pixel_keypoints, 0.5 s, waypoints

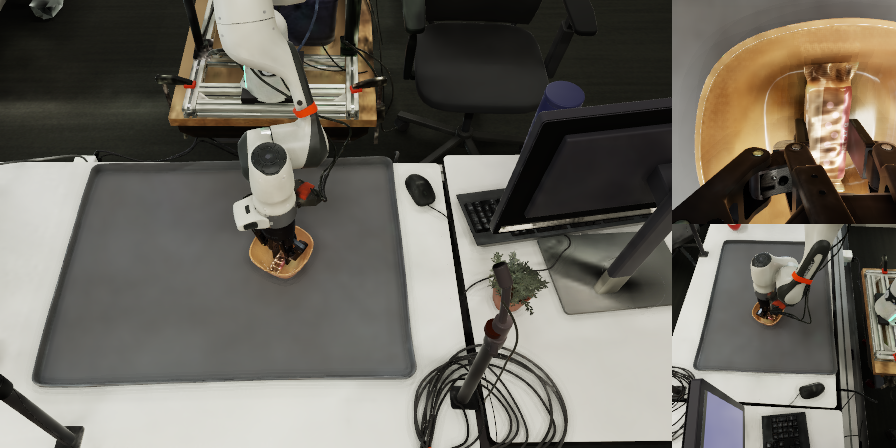R -127 76 1362, 0 59 81, 87 39 -29, 28. Camera 1160, 0 -58 -81

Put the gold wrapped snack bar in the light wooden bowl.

R443502500436538502458554498
